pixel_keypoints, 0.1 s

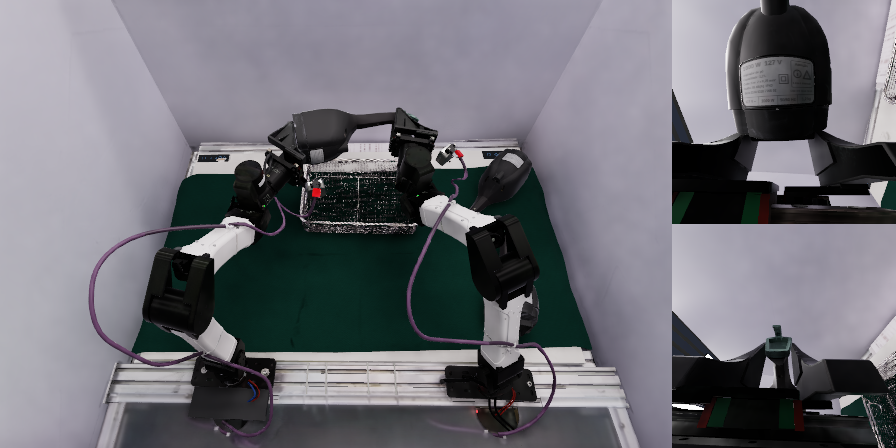R 160 -265 937, 16 -91 39, -3 39 92, 39. L -108 -209 915, 56 -74 37, -3 43 90, 73. Camera 964, -4 -54 -84

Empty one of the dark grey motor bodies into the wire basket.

R564415488570363536568372495 L430438495464407488462383536
